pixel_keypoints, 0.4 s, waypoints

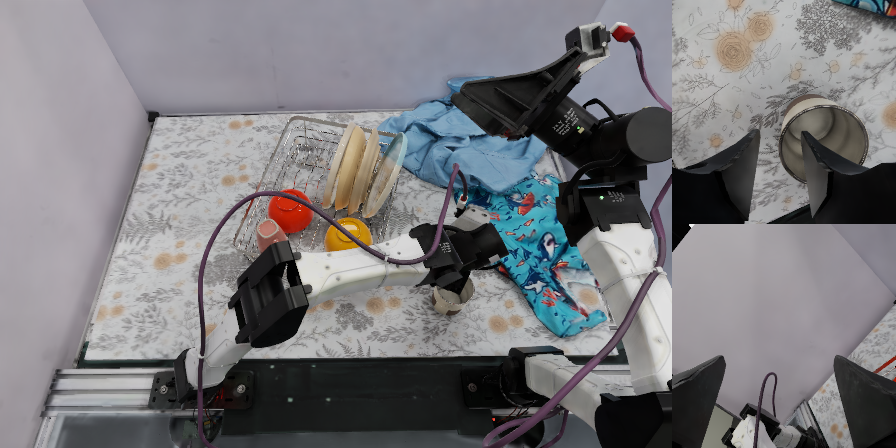R 169 -169 511, -79 -62 1, 15 -17 97, 91. L 215 98 817, 30 -1 96, 87 41 -27, 36. Camera 849, -2 -51 -86

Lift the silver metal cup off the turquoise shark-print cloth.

R706388500640291495625311504 L599593525614588523591572520
